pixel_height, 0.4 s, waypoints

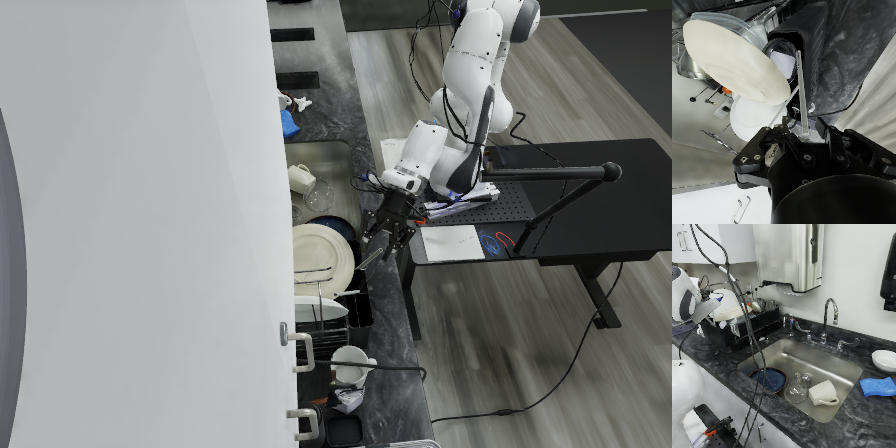R 97 836 586, -40 66 -63, 89 43 -11, 55. Camera 1069, 0 78 63, 100 0 0

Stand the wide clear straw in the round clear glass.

R375254233499500499501
